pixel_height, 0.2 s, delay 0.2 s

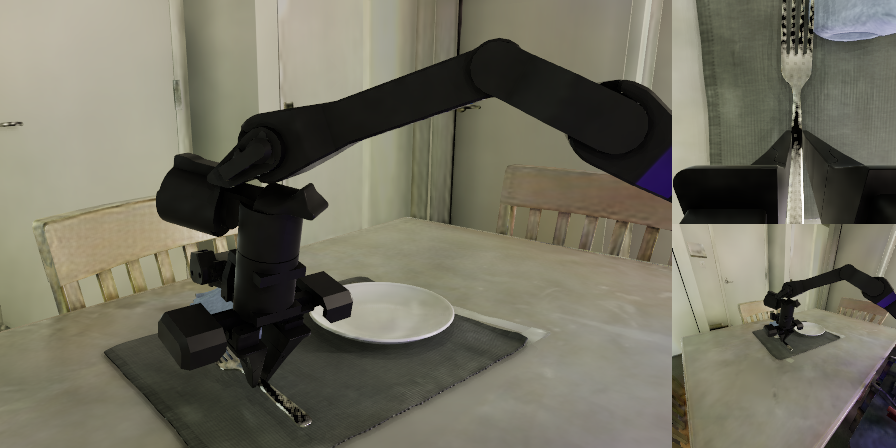R -80 282 502, -13 98 17, 78 -1 62, 7. Camera 320, 0 24 97, 100 0 0

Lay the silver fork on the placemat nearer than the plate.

R264365055501471499493
